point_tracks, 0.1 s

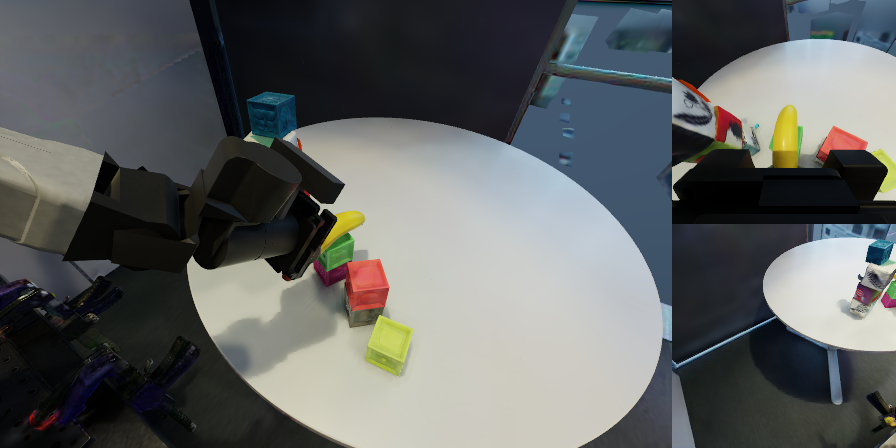R -47 40 446, 49 -5 87, 71 60 -37, 30. Camera 458, 1 -72 -70
0: (247.4, 262.2, 0.342)
1: (295.3, 239.6, 0.455)
2: (317.1, 260.2, 0.437)

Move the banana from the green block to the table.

0: (243.1, 252.0, 0.328)
1: (295.6, 233.0, 0.440)
2: (314.2, 250.4, 0.424)
